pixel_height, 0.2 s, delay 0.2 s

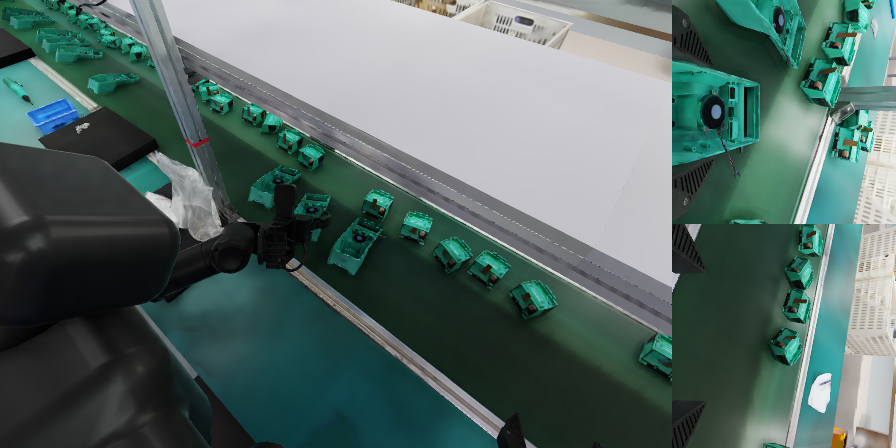R 337 621 87, 30 56 77, 94 -1 -35, 108. L -74 736 621, 17 59 79, 98 -5 -17, 80. Camera 764, 0 78 62, 100 0 0

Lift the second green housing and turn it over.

L319212079486510481459
